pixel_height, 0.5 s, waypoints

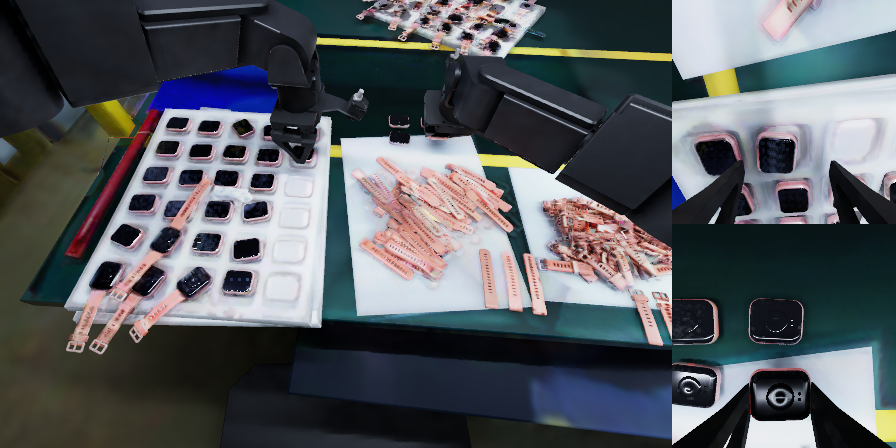R 212 434 473, 2 94 35, 100 0 -6, 42. L -56 387 390, 1 100 -1, -15 -1 -99, 64. Base. Camera 464, 0 86 51, 100 0 0

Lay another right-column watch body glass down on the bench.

R438131030501500500489 L304143076502500499501 B500500500
